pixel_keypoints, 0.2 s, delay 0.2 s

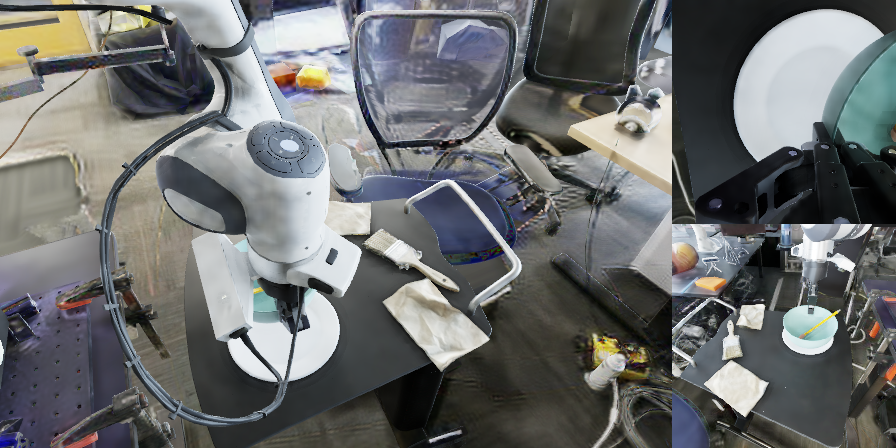R -78 137 659, -9 60 79, -38 -76 53, 3. Camera 654, 0 -73 -68

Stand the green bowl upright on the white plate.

R463640475463696483459680479
